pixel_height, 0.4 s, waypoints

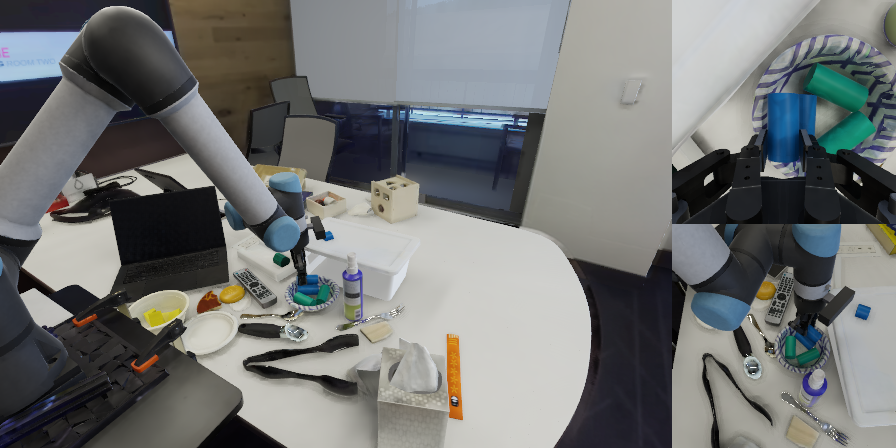R -122 593 835, 6 100 1, 22 -1 -98, 27. Camera 653, -2 46 89, 100 4 0

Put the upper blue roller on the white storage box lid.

R301256126500500500473
